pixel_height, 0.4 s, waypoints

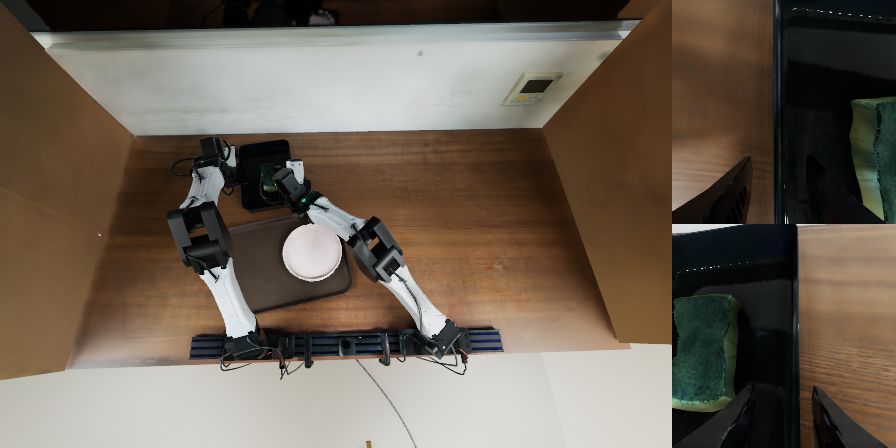R -151 873 499, -24 63 74, 97 14 20, 36. L -329 873 514, 5 89 44, 97 -15 19, 35. Camera 913, 0 93 36, 100 0 0

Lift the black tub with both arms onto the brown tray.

R293181042500500500464 L241178040501500500465
